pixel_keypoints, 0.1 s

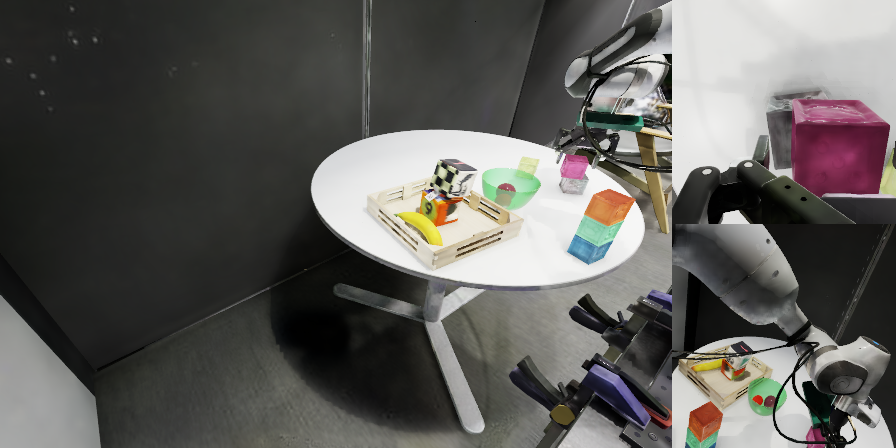R 716 -175 970, 4 81 58, -90 -23 37, 88. Camera 525, -4 -82 -57

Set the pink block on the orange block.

R754354500750416508723410493
